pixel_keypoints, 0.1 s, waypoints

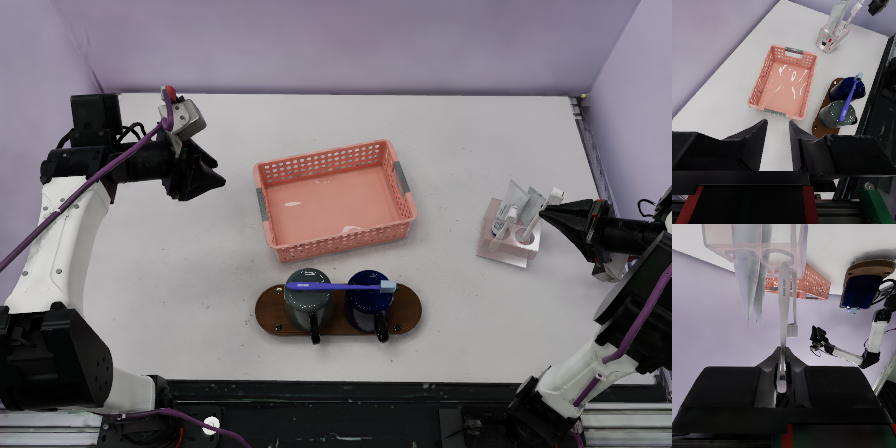R 359 -15 890, -72 -13 68, -48 80 -36, 8. L -197 -87 858, 80 -16 57, 48 75 -46, 34. Camera 952, -1 -52 -86

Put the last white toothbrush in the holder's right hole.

R777520546706498542702512546 L305434501386438500374403500
